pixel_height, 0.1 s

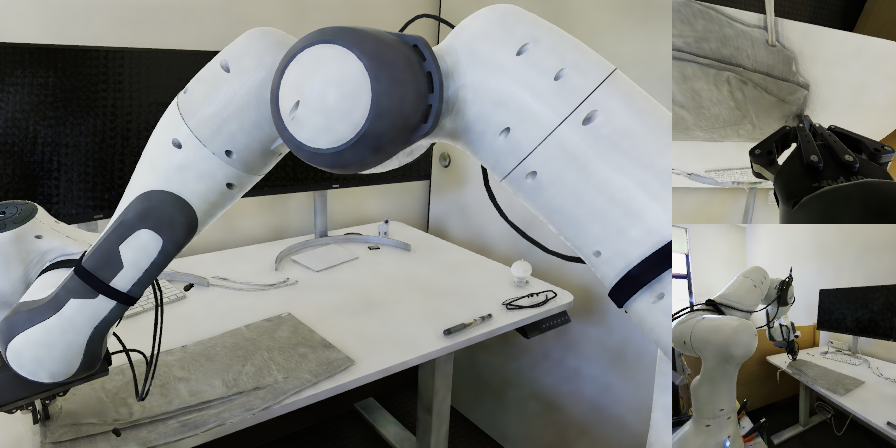R -430 470 595, -21 94 26, -79 0 -62, 9. Camera 505, 0 30 95, 100 0 0

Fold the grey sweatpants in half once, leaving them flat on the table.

R037409036502505502491
